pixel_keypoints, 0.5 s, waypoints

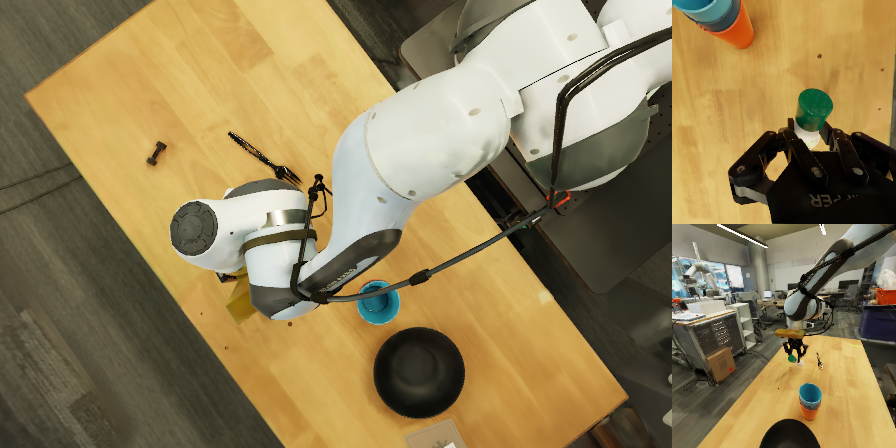R -127 67 1063, 15 18 97, -84 54 3, 37. Camera 1166, 1 -4 -100

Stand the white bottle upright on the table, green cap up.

R397511512436554489427565488
